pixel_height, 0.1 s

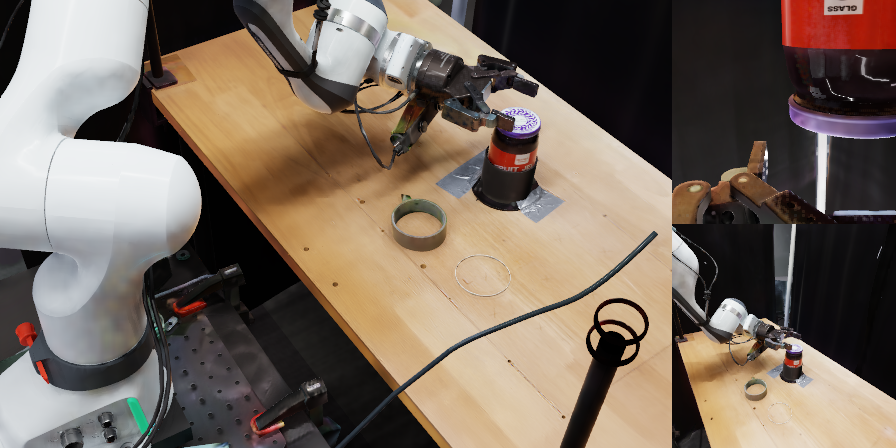R 281 811 1050, 87 5 -49, 49 -1 87, 87. Camera 973, 0 71 71, 100 -1 0

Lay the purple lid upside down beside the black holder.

R527108161497501500501
